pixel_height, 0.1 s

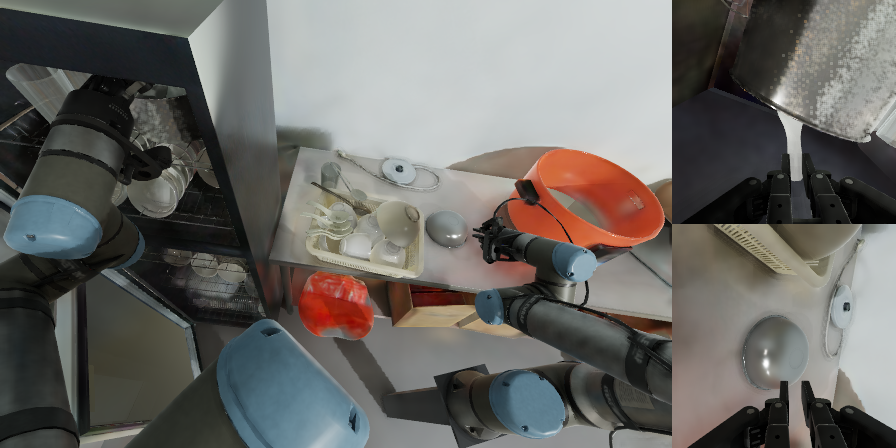R 529 678 460, -11 71 70, -11 -71 70, 16. L -318 241 460, -9 -14 99, -91 41 -3, 15. Camera 838, 8 82 56, 99 -10 0

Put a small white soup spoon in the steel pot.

R478233160500500500499 L139056590491505502485
